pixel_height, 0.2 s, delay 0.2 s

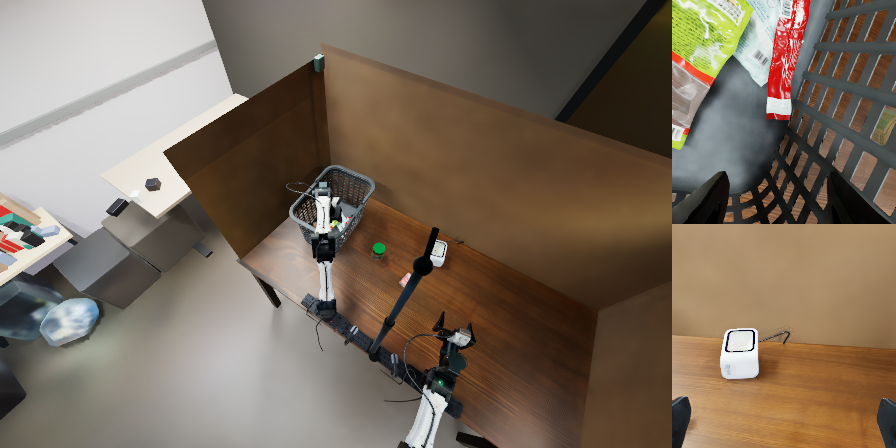R 483 1071 263, 43 -1 90, 90 2 -43, 104. L -1 1082 764, 33 94 10, 93 -31 -21, 51. Camera 1274, 0 82 57, 100 0 0

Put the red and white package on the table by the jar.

R456321204 L340231094489511498499
